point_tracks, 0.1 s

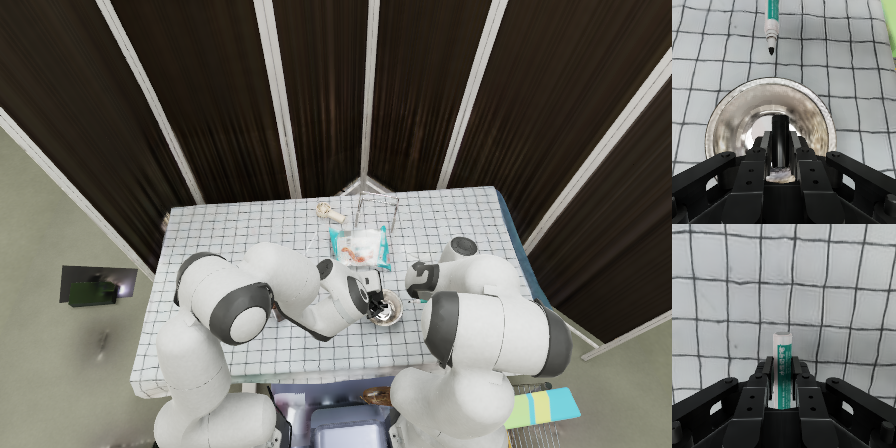R 340 244 1226, 2 57 82, 9 81 -57, 14. L 142 269 1216, 54 45 71, 8 81 -58, 14. Camera 1234, -2 -57 -82
0: (446.3, 281.4, 1.128)
1: (437.0, 292.7, 1.236)
2: (439.6, 302.3, 1.216)
10: (361.0, 294.1, 1.131)
11: (379.7, 310.5, 1.206)
12: (378.2, 300.7, 1.226)

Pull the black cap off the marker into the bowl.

0: (447.2, 284.8, 1.149)
1: (438.5, 297.6, 1.253)
2: (440.0, 303.2, 1.241)
10: (363.4, 296.1, 1.138)
11: (380.7, 310.2, 1.219)
12: (379.7, 304.5, 1.231)
